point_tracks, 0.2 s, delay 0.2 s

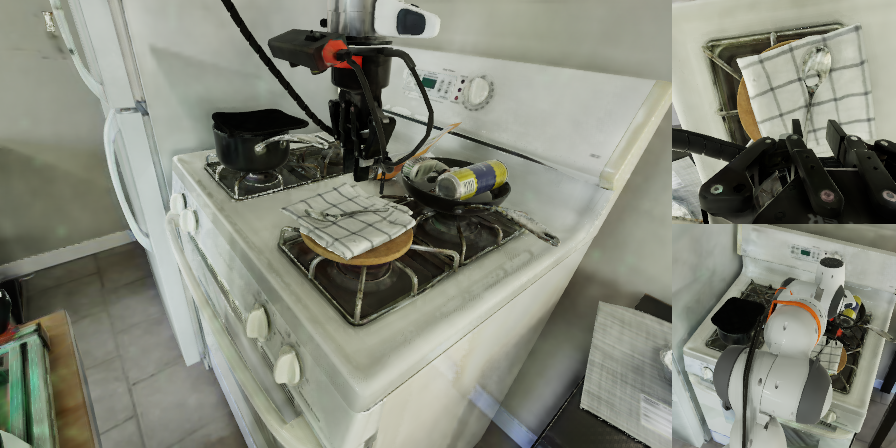R 29 -80 484, -2 85 52, -46 -47 76, 31. Camera 332, 5 -85 -53
0: (360.2, 81.2, 0.421)
1: (364.7, 175.5, 0.464)
2: (347.3, 163.6, 0.503)

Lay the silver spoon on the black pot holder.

0: (365.8, 92.2, 0.434)
1: (366.3, 183.2, 0.477)
2: (351.3, 170.0, 0.517)
